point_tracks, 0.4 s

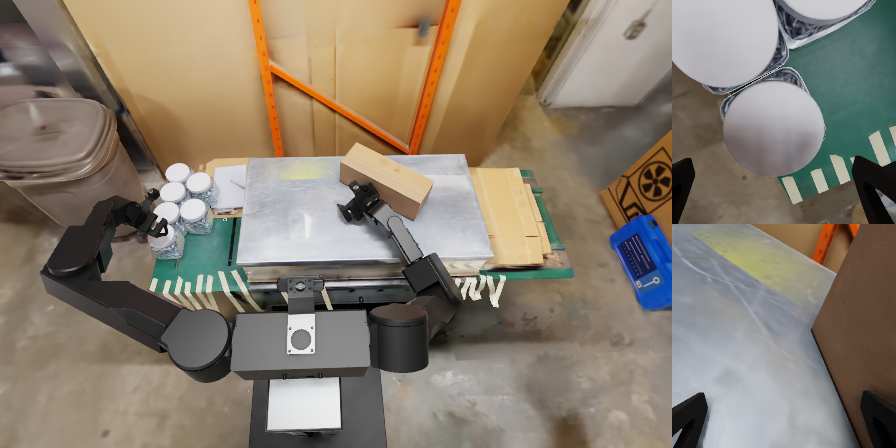R 48 -95 1292, -53 -37 76, 73 -66 19, 98. L -623 12 1250, 6 36 93, 92 35 -20, 100. Camera 1254, 2 -52 -86
0: (370.3, 208.4, 1.200)
1: (337.5, 207.9, 1.280)
2: (361.7, 186.4, 1.303)
10: (132.6, 213.7, 1.139)
11: (167.6, 233.6, 1.238)
12: (138.7, 221.4, 1.262)

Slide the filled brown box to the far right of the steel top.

0: (377.1, 205.7, 1.207)
1: (345.0, 204.5, 1.292)
2: (370.7, 184.1, 1.312)
10: (132.6, 213.8, 1.139)
11: (167.6, 233.6, 1.238)
12: (138.8, 221.4, 1.262)
